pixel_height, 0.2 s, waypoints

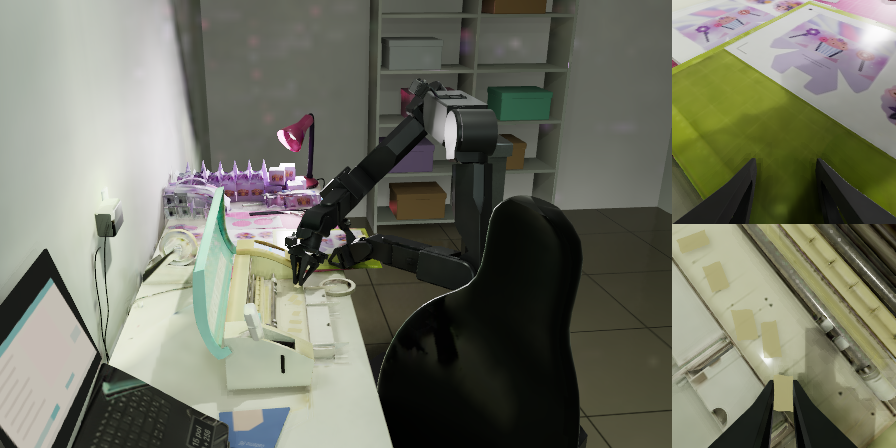R -101 740 1580, -28 84 -46, -85 1 53, 14. L 1 789 1842, -65 50 58, 67 2 74, 45. Camera 805, 0 34 94, 100 0 0

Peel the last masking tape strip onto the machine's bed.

R298284056502500500496 L337263005497499498500
